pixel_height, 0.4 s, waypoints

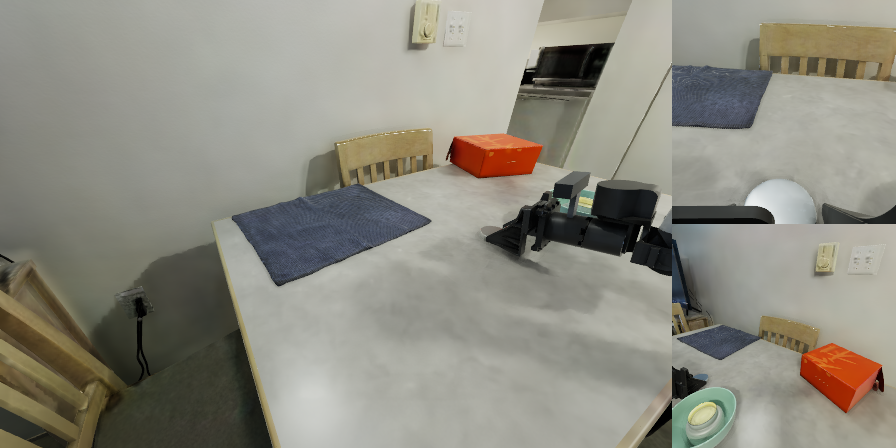R 364 338 514, -59 18 79, 80 -1 60, 74. Camera 351, -1 51 86, 100 3 0

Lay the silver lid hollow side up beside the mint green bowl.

R500234014500500500495
